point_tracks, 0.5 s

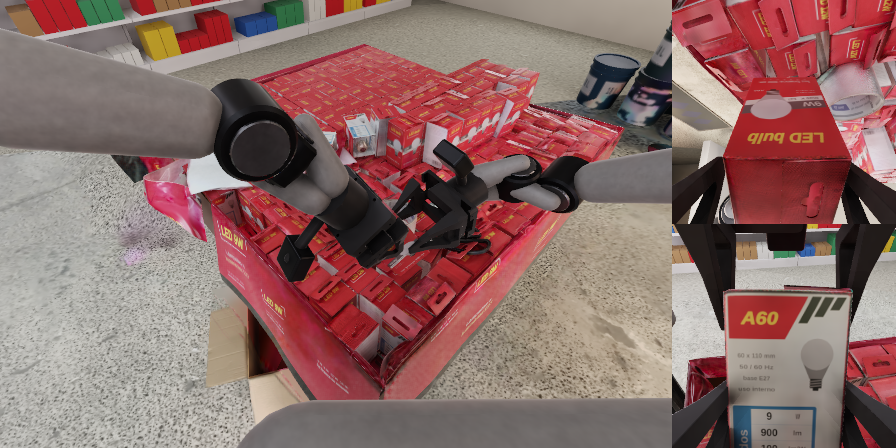R 97 13 487, -84 53 -14, -49 -63 60, 58. L 59 11 451, 52 34 78, -48 -64 60, 71. Base. Camera 500, -1 -69 -73
0: (466.5, 190.7, 0.503)
1: (419.4, 250.8, 0.463)
2: (386.7, 216.4, 0.510)
10: (332.9, 196.4, 0.357)
11: (361.9, 211.1, 0.478)
12: (399.7, 255.2, 0.424)
base: (0.000, 0.000, 0.000)

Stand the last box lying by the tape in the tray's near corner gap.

0: (466.7, 190.9, 0.503)
1: (419.1, 250.5, 0.463)
2: (387.1, 216.9, 0.509)
10: (333.0, 194.8, 0.358)
11: (364.6, 212.3, 0.475)
12: (396.7, 249.2, 0.429)
base: (0.000, 0.000, 0.001)
